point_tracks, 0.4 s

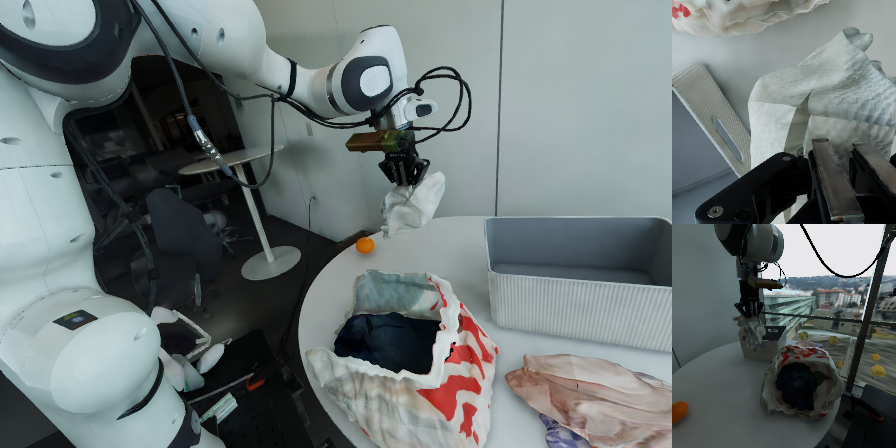R 178 -75 672, 31 84 45, -61 -19 77, 13. Camera 557, -20 -90 -40
0: (398.7, 145.9, 0.617)
1: (414.2, 193.9, 0.659)
2: (403.3, 192.6, 0.684)

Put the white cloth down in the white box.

0: (463.0, 136.3, 0.573)
1: (475.9, 185.8, 0.622)
2: (470.2, 183.2, 0.640)
